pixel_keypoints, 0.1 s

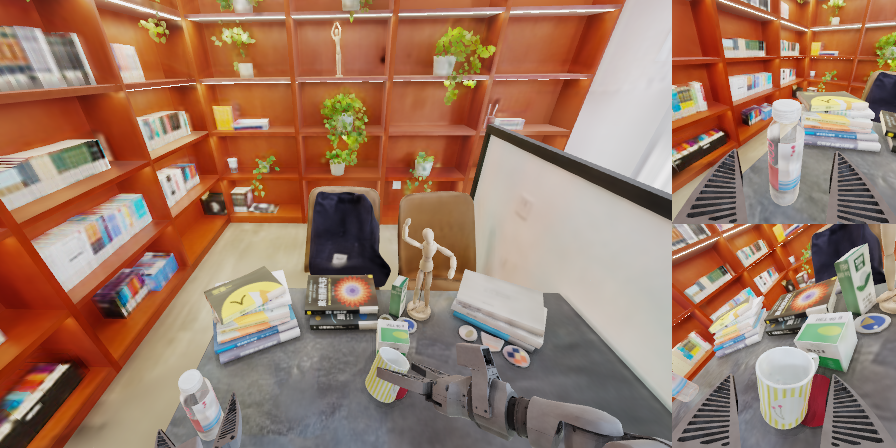R 148 344 640, -63 11 77, 77 22 60, 118. L -261 370 520, -47 -11 88, 87 -26 43, 119. Base. Camera 716, -1 -86 -50

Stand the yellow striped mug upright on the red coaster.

R604741516538719513576711516 B500500500
